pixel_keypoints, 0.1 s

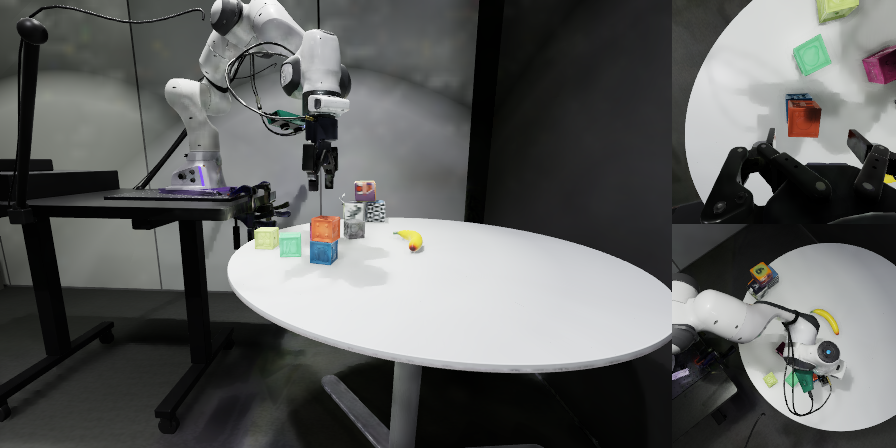R -34 -79 751, -1 98 18, 37 -16 91, 84. Camera 245, 0 -98 -20

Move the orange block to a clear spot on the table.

R491392494482474499499466499
